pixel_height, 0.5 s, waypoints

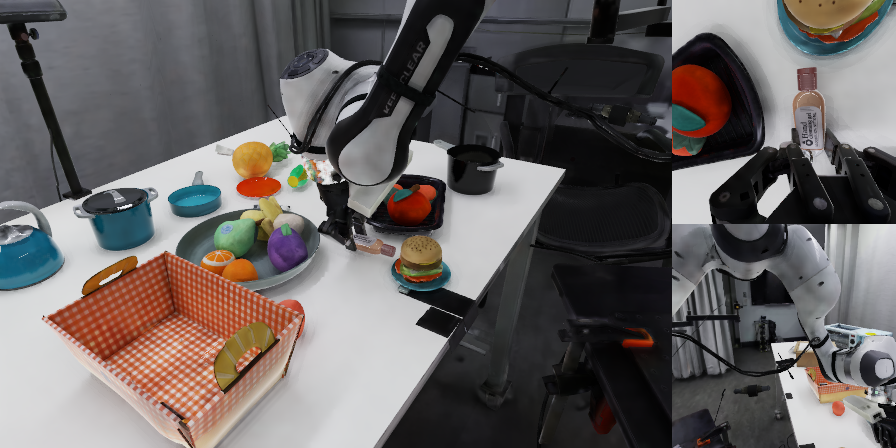R 24 434 712, 20 94 27, -56 34 -76, 31. Camera 458, -1 49 87, 100 3 0

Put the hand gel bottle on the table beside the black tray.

R358238025502498499469
